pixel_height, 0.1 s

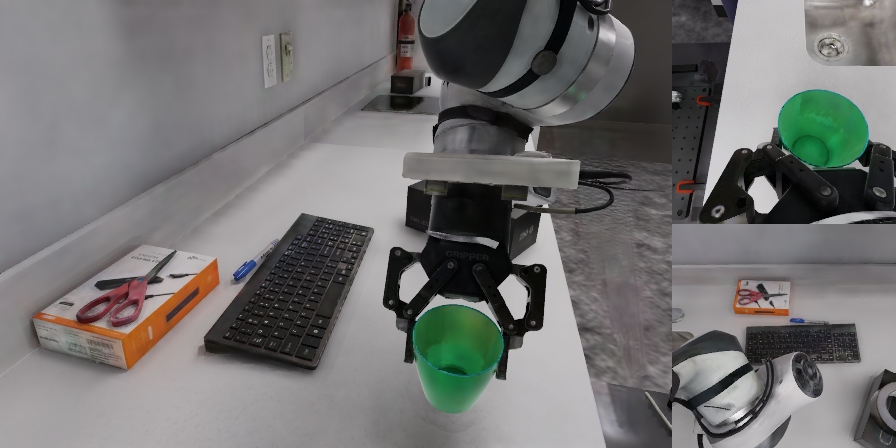R 107 306 354, -15 79 -59, -96 1 26, 72. Camera 380, 0 42 91, 100 0 0

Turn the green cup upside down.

R456367071519500495460
